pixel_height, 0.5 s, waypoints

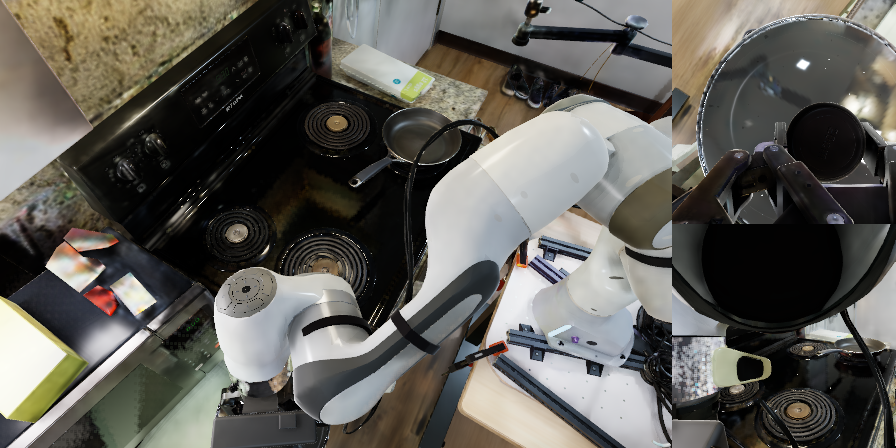R -110 741 71, -3 96 -29, -100 -5 -8, 55. Camera 882, 0 85 53, 100 0 0

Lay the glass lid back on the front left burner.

R273404196500500500460
